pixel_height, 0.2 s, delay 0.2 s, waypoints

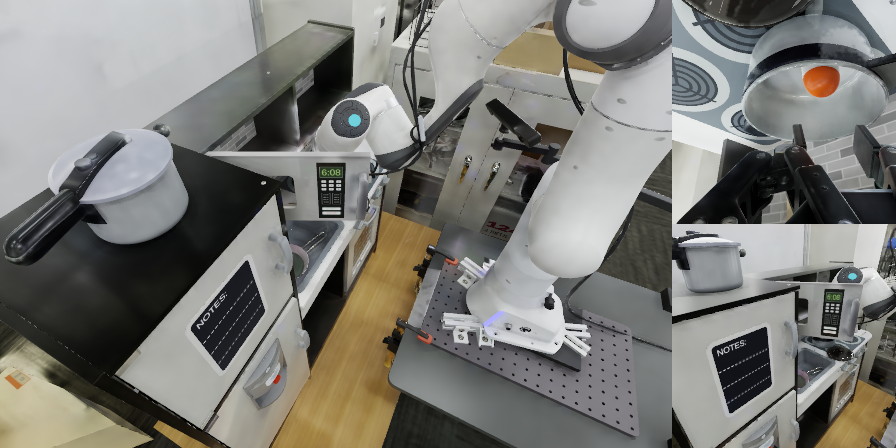R -46 591 737, -21 78 59, -94 0 -33, 41. Camera 691, 0 75 66, 100 0 0

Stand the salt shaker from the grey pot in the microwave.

R321166097499499500499
